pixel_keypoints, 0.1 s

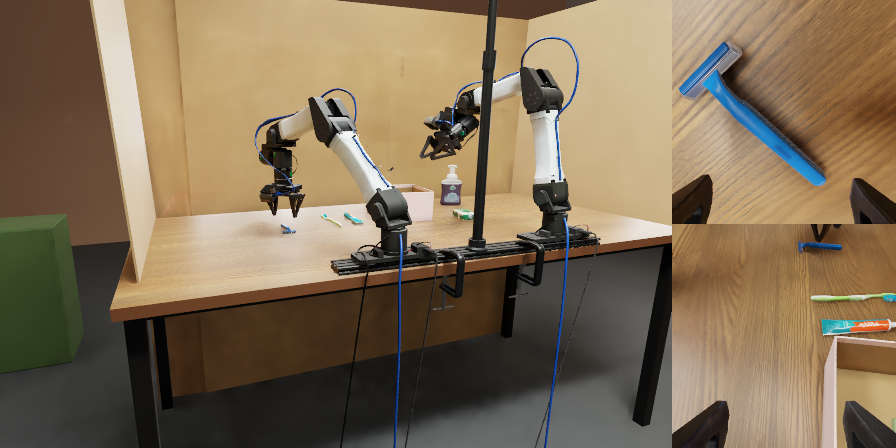R 301 -222 1400, -76 62 -16, -35 -20 91, 61. L -163 -34 1379, 0 97 25, -93 -9 36, 70. Camera 337, 0 -97 -23

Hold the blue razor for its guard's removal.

R619365500600399497584397503 L449438502437491502464495499
